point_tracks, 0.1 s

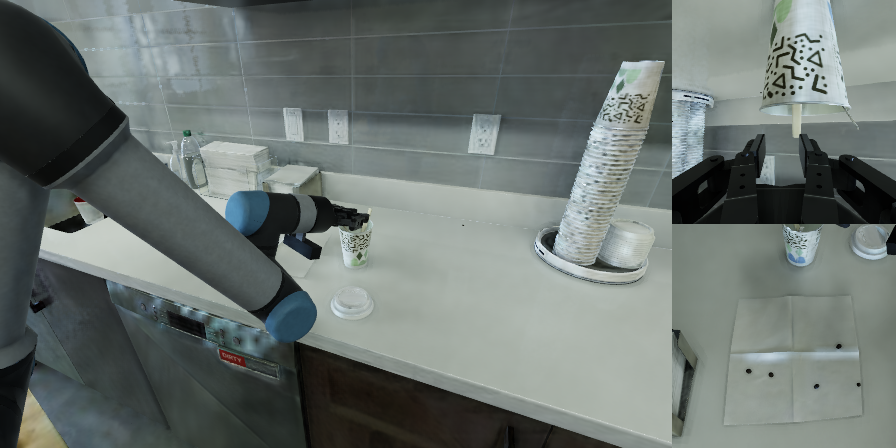R 46 -19 753, 70 0 71, -68 -32 66, 31. Camera 488, -3 -88 -47
0: (317.4, 214.5, 0.667)
1: (364.6, 219.1, 0.736)
2: (348.5, 212.2, 0.770)

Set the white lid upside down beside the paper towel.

0: (313.6, 200.6, 0.597)
1: (369.4, 217.0, 0.662)
2: (335.9, 204.9, 0.719)
